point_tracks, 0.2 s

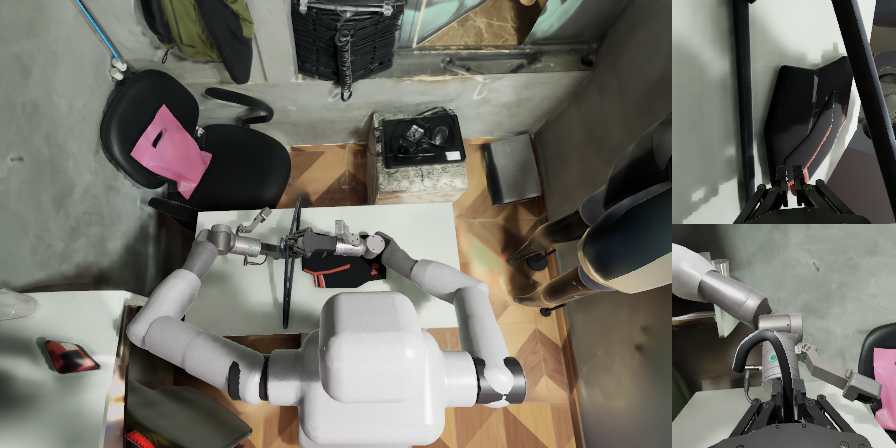R -138 49 1165, -97 -9 -20, 1 -93 37, 11. L -123 100 1282, 83 20 53, 56 -32 -76, 7. Camera 1277, -2 -34 -94
0: (328.8, 244.1, 1.189)
1: (288.3, 245.7, 1.159)
2: (288.9, 235.6, 1.171)
10: (263.1, 248.9, 1.219)
11: (299.7, 254.0, 1.272)
12: (295.6, 256.2, 1.292)

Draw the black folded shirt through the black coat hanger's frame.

0: (328.9, 244.1, 1.189)
1: (288.5, 243.9, 1.161)
2: (288.8, 237.5, 1.169)
10: (263.3, 248.8, 1.218)
11: (301.4, 253.1, 1.264)
12: (294.0, 257.0, 1.300)
